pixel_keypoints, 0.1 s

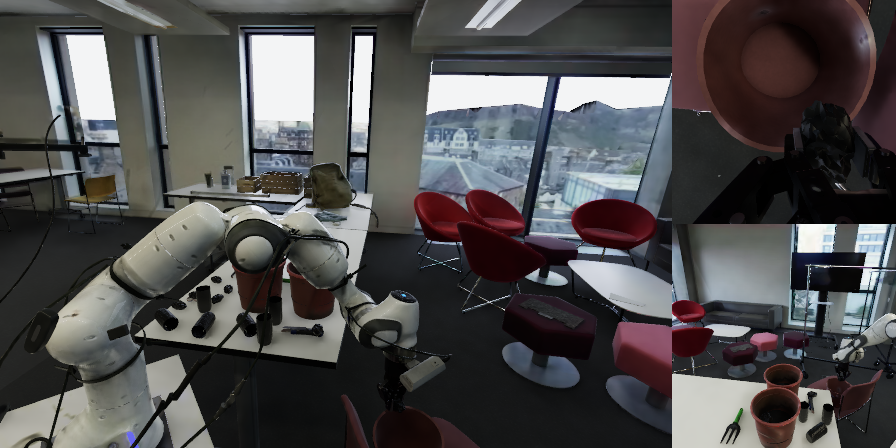R 170 518 951, -2 96 28, -80 15 -58, 38. Camera 735, 3 -96 -28

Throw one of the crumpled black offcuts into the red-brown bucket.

R573738495571787484567791507
